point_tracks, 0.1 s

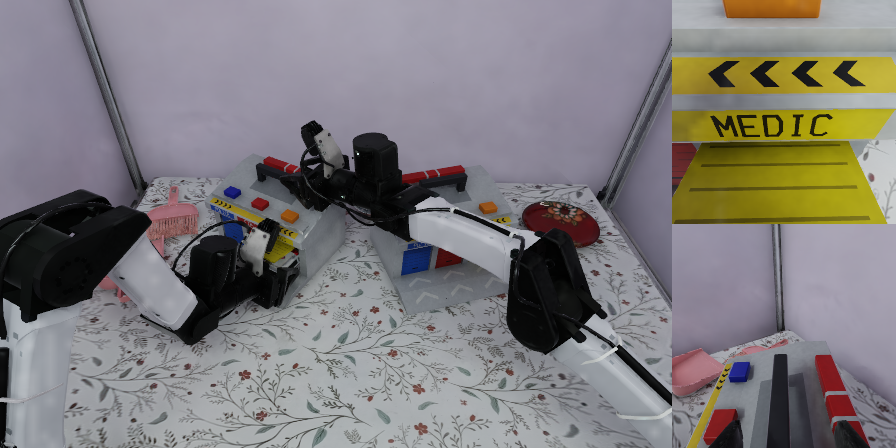R -75 -95 852, -82 -26 51, 56 -54 63, 51. L -105 83 862, 53 -21 82, 83 35 -44, 58. Camera 657, -1 -77 -64
0: (349.7, 187.6, 0.791)
1: (284.4, 182.8, 0.830)
2: (307.6, 165.1, 0.875)
10: (236.1, 288.4, 0.763)
11: (297.0, 275.9, 0.845)
12: (265.2, 259.6, 0.879)

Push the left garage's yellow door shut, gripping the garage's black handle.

0: (347.6, 192.9, 0.796)
1: (282.8, 188.9, 0.835)
2: (305.6, 171.5, 0.880)
10: (230.7, 294.0, 0.757)
11: (292.4, 279.9, 0.839)
12: (260.2, 263.6, 0.873)
